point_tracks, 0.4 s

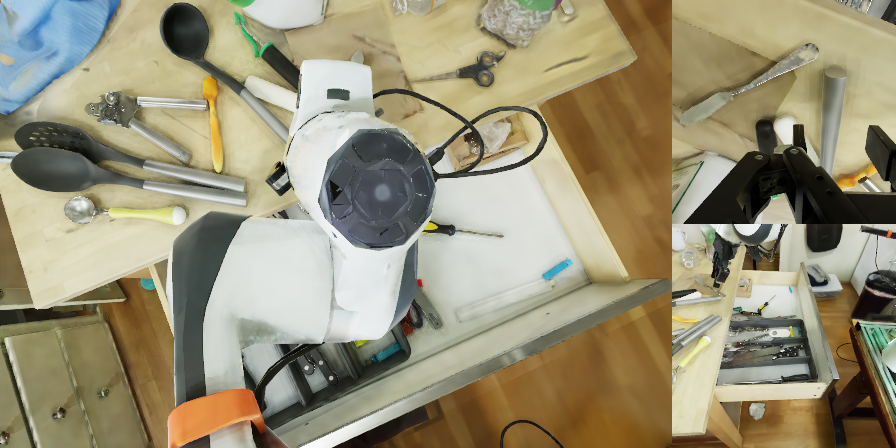R -40 -111 555, -19 -27 94, -75 66 4, 49. Camera 622, 0 -16 -99
0: (320.3, 152.9, 0.442)
1: (325.9, 126.9, 0.554)
2: (288.8, 160.5, 0.557)

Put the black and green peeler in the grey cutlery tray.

0: (301.2, 66.5, 0.483)
1: (298.7, 42.1, 0.582)
2: (267.5, 76.4, 0.589)
